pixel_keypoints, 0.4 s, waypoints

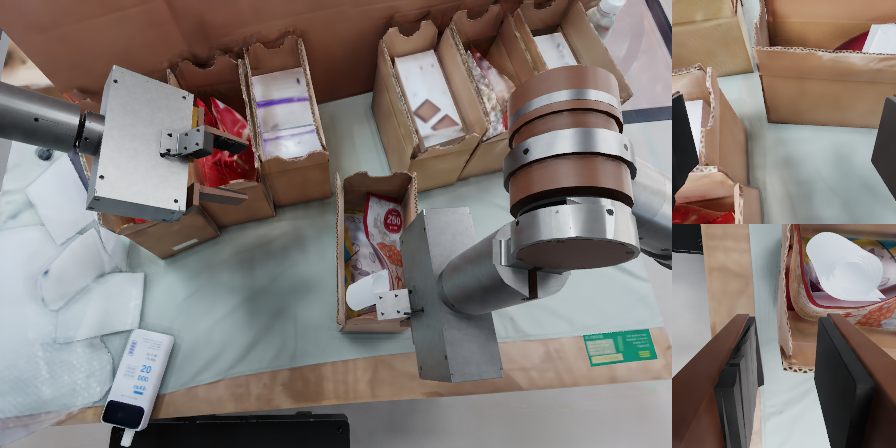R 88 100 473, -11 32 94, -9 -94 32, 20. L -124 -64 493, 77 16 61, 5 95 -32, 62. Camera 732, 1 -31 -95

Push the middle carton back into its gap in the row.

R604607533577659525572602527 L292379501397470499399374502
